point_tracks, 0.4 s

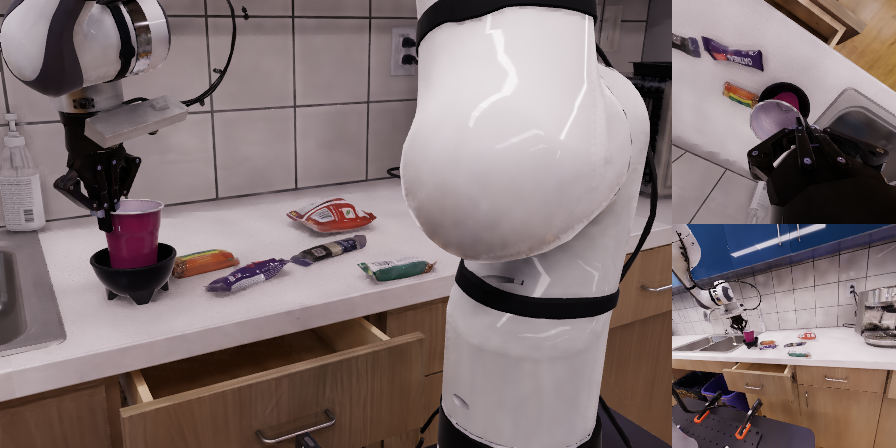R -319 -3 892, -2 89 46, -52 39 -76, 5. Camera 568, 0 -96 -29
0: (94.2, 140.2, 0.837)
1: (114.8, 218.2, 0.902)
2: (100.6, 225.1, 0.882)

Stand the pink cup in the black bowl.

0: (97.1, 146.0, 0.838)
1: (114.4, 223.7, 0.902)
2: (103.1, 229.2, 0.887)
